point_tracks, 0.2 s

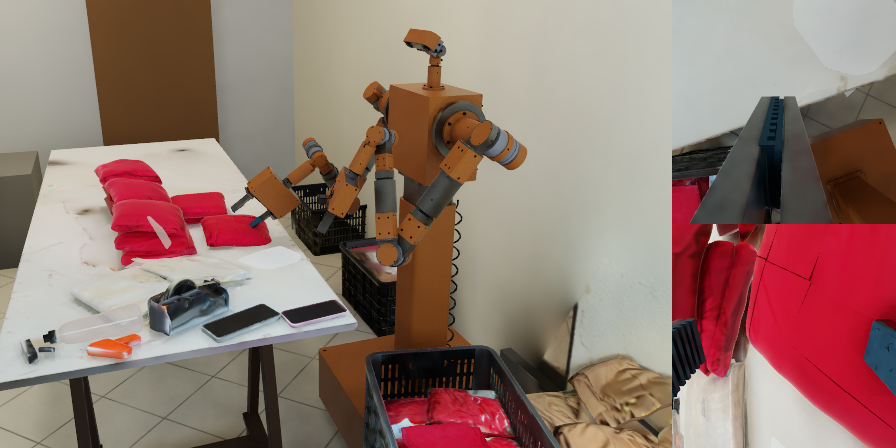R -280 -25 1988, -80 59 13, 50 53 69, 85. L -34 9 1752, -47 83 30, -1 -35 94, 0. Camera 739, 0 -94 -34
0: (275.5, 192.4, 1.973)
1: (234.5, 206.4, 1.952)
2: (255.0, 224.8, 2.024)
10: (344.3, 189.9, 1.715)
11: (323.4, 226.0, 1.761)
12: (323.3, 228.6, 1.742)

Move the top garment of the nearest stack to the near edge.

0: (278.0, 191.8, 1.975)
1: (237.4, 206.5, 1.955)
2: (258.1, 224.4, 2.028)
10: (344.2, 189.8, 1.715)
11: (323.3, 225.9, 1.761)
12: (323.2, 228.5, 1.742)
